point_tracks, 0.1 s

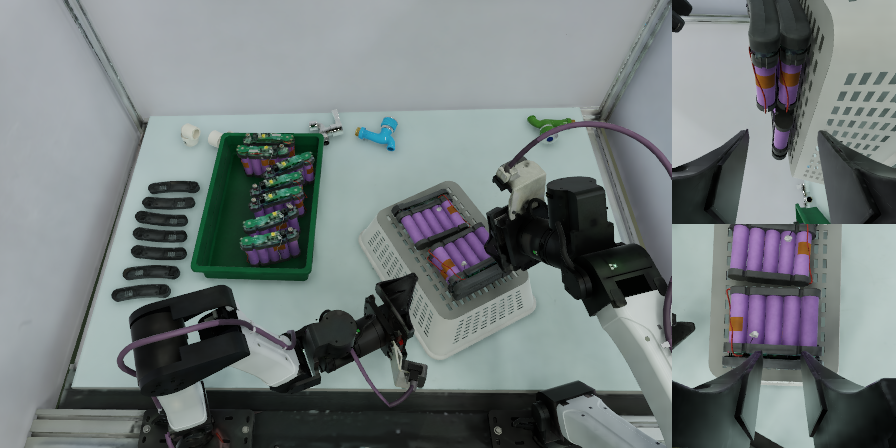R 262 28 827, -34 -23 91, 88 -43 21, 31. L 129 119 897, 88 -35 31, -2 64 77, 56. Camera 963, -6 -54 -84
0: (552.5, 263.8, 0.717)
1: (486.0, 248.3, 0.822)
2: (511.4, 234.5, 0.832)
10: (349.9, 320.6, 0.860)
11: (407.3, 303.5, 0.926)
12: (412.8, 280.3, 0.868)

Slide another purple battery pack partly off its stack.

0: (552.4, 264.0, 0.717)
1: (486.2, 248.4, 0.822)
2: (511.3, 234.9, 0.832)
10: (348.6, 313.7, 0.851)
11: (407.6, 291.0, 0.912)
12: (409.9, 268.7, 0.851)
